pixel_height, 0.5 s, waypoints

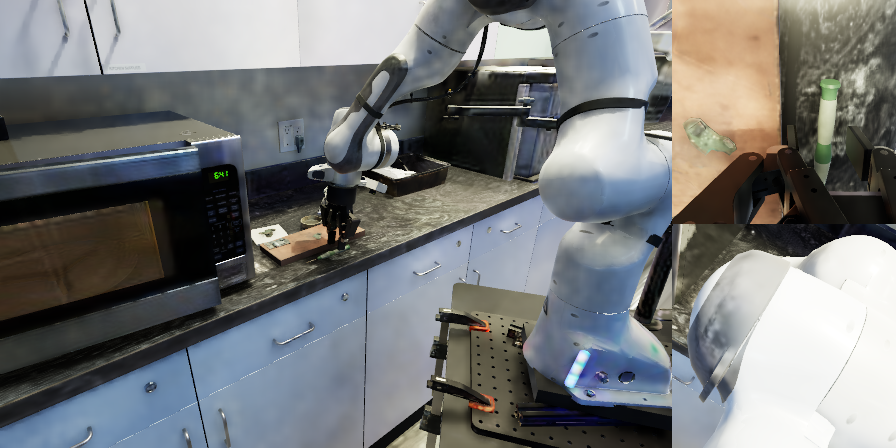R -4 468 916, -11 99 -7, 61 1 -79, 40. Camera 496, 0 41 91, 100 1 0

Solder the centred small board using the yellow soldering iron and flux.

R337184185498525499499
